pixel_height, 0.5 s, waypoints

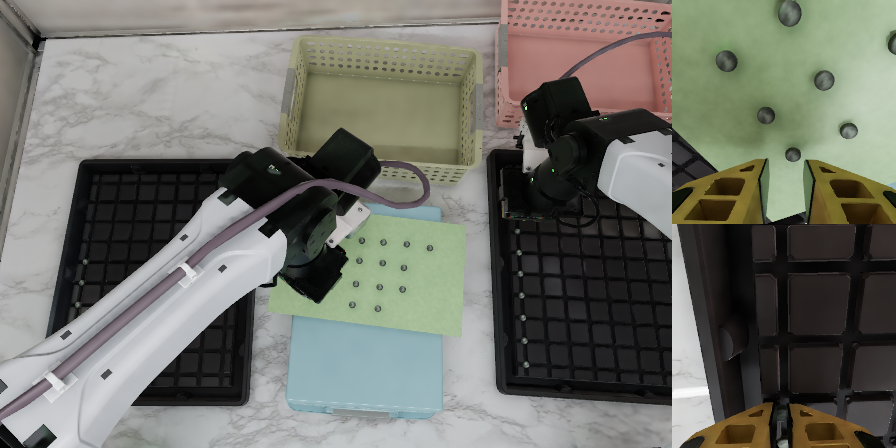R 265 660 241, 1 100 8, 100 -1 -5, 7. L -46 585 132, 0 100 0, 78 0 -62, 18. Camera 694, -1 95 32, 100 1 0

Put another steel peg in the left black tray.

R519209038502500500495 L306271110500500500501
